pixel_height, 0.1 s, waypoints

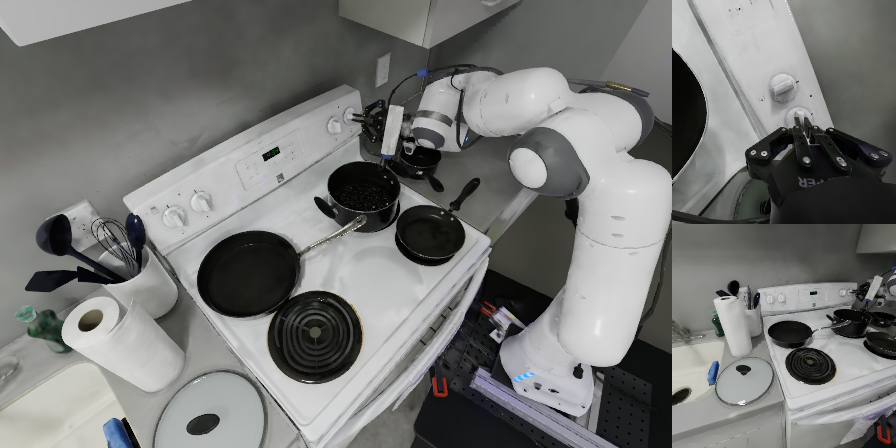R 66 613 950, -84 15 52, 14 -87 47, 12. Camera 832, 0 77 64, 100 0 0

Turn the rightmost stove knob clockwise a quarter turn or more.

R356117220500500498528
